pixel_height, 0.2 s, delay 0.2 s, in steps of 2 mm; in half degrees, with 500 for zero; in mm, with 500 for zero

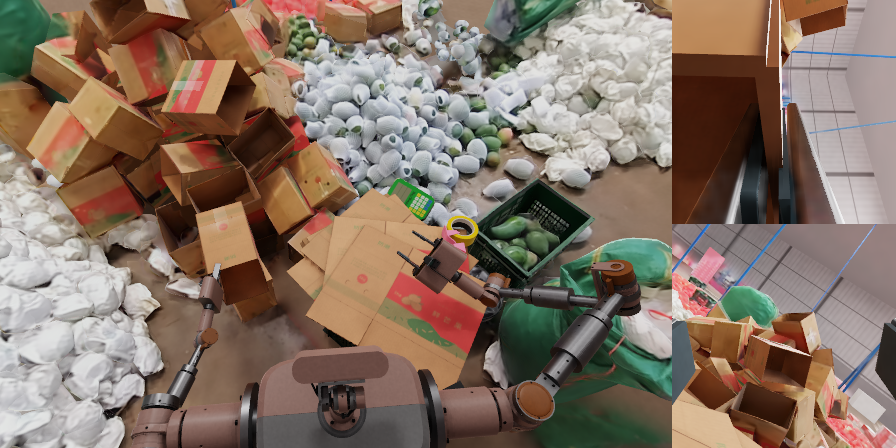R 211 1004 614, -81 -28 51, 56 -61 56, 70. L -463 1326 708, 3 1 100, -2 -100 1, 3. Camera 1940, -1 83 57, 100 1 0

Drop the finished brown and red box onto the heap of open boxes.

R408244468500500500499 L219269302499500501497
